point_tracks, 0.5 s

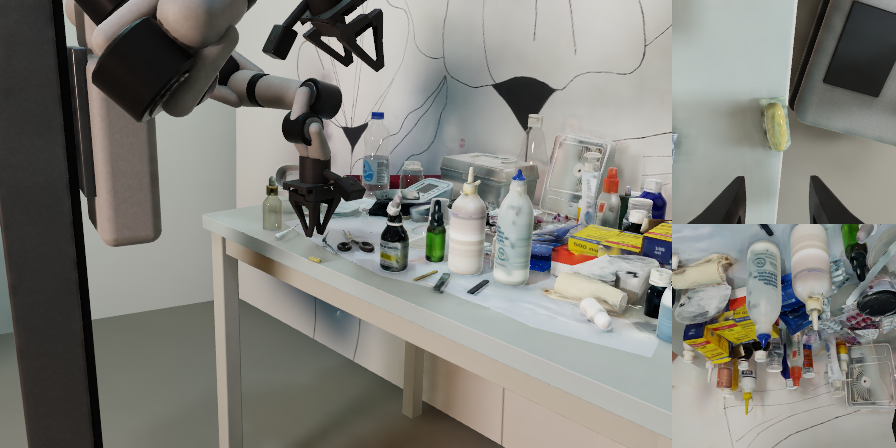R 35 -232 962, 50 72 48, -44 -27 86, 89. L -39 10 1242, -1 97 25, -72 16 -67, 25. Camera 401, 1 -96 -27
0: (317.7, -15.6, 0.904)
1: (379.8, 62.7, 0.916)
2: (343.5, 57.6, 1.009)
10: (315.1, 164.4, 1.211)
11: (305.3, 231.6, 1.227)
12: (323.6, 227.4, 1.257)

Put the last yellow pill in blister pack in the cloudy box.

10: (318.6, 186.9, 1.228)
11: (305.5, 252.8, 1.238)
12: (323.4, 249.2, 1.271)
